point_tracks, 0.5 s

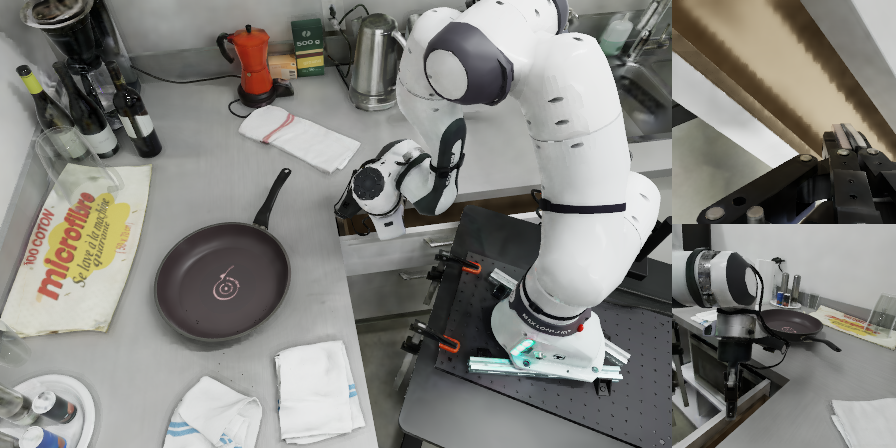R 170 -17 1240, 31 19 93, 51 -86 0, 0. Camera 976, 0 -59 -81
0: (389.4, 208.0, 1.128)
1: (396.4, 220.9, 1.240)
2: (400.1, 214.6, 1.240)

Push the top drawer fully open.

0: (391.1, 210.5, 1.166)
1: (391.8, 228.3, 1.276)
2: (397.3, 223.8, 1.278)
